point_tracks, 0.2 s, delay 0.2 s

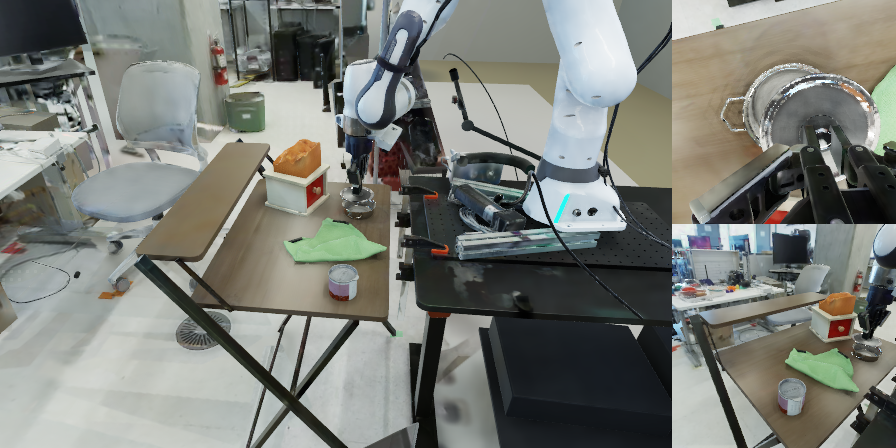R 61 -100 1263, -1 86 51, -31 49 -82, 17. Camera 675, 0 -85 -53
0: (358.9, 148.8, 1.201)
1: (359.3, 186.0, 1.278)
2: (355.8, 191.5, 1.248)

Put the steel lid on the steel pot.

0: (356.7, 151.9, 1.210)
1: (356.9, 189.6, 1.281)
2: (355.0, 192.7, 1.265)
